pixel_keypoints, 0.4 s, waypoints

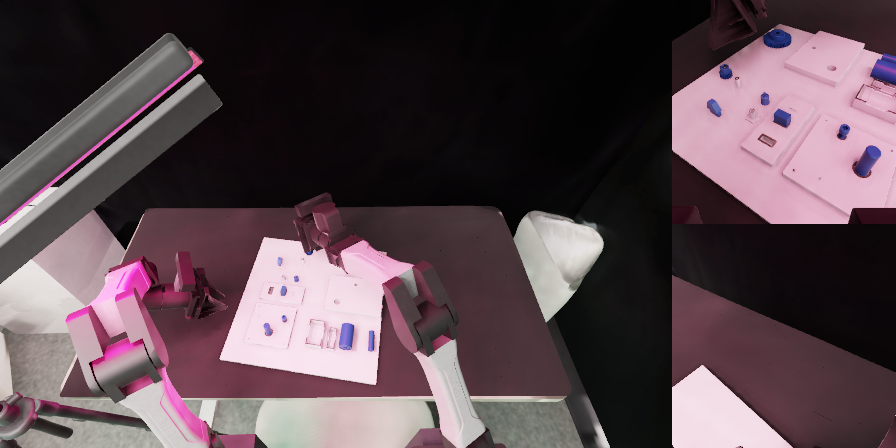R -71 36 1023, -45 -27 85, 86 -40 33, 50. L -289 198 893, 81 4 58, 40 69 -60, 28. Camera 882, -1 -65 -76

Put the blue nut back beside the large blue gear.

R490553529465544531482531528 L334624500388631497384603502
